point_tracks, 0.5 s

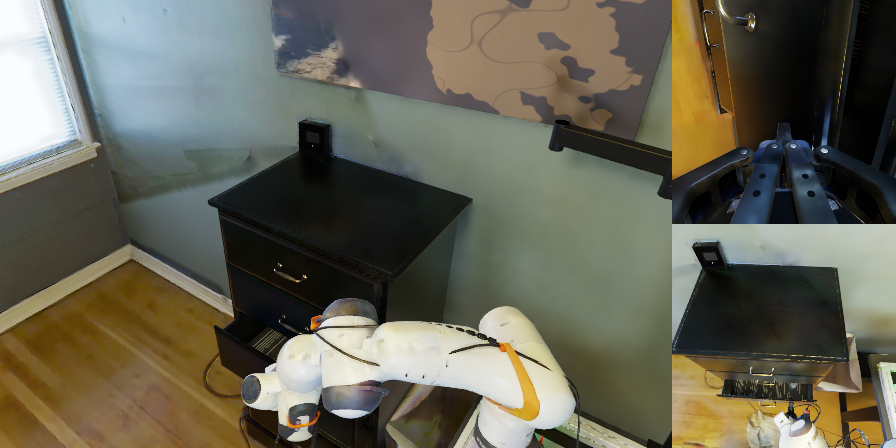R -75 536 1531, 40 36 84, 45 -88 17, 0. Camera 791, 0 -84 -55
0: (292.8, 396.0, 1.431)
1: (310.0, 402.0, 1.530)
2: (313.0, 395.9, 1.533)

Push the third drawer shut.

0: (309.7, 382.1, 1.495)
1: (327.8, 385.0, 1.595)
2: (330.3, 379.1, 1.597)
